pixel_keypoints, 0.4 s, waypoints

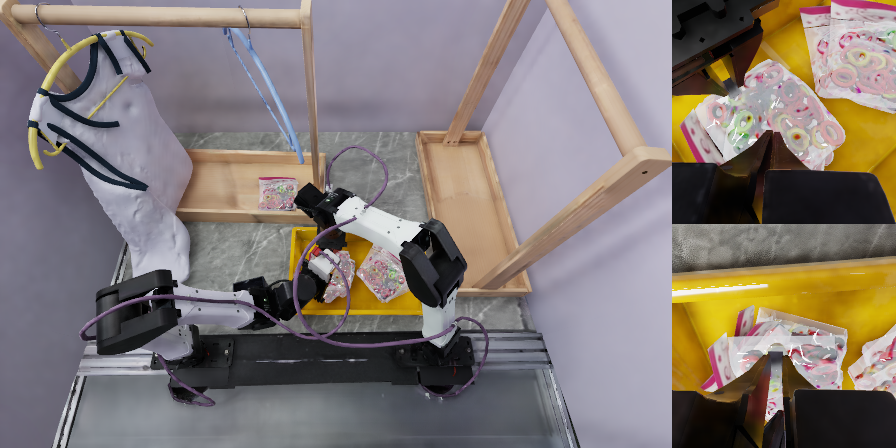R -14 68 949, 1 24 97, 100 7 -2, 10. L -18 130 903, 58 -44 69, 77 57 -30, 2. Camera 936, 1 -47 -88

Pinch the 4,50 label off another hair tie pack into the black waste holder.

R507510445503523452509524452 L464613499496576501491571498
